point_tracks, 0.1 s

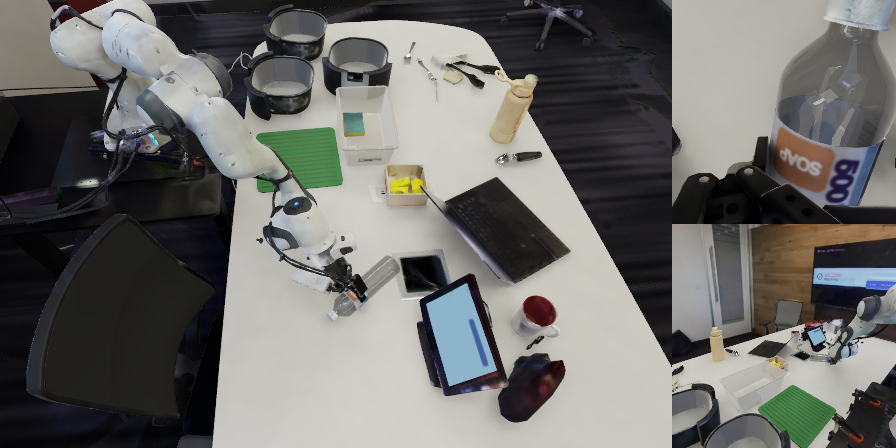R 47 204 1171, 41 73 54, -68 -15 72, 82. Camera 1120, 0 -55 -83
0: (335.2, 267.4, 1.105)
1: (365.6, 300.9, 1.134)
2: (340.2, 291.0, 1.207)

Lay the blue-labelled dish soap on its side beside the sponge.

0: (330.0, 261.7, 1.096)
1: (360.2, 296.2, 1.125)
2: (334.9, 286.0, 1.198)
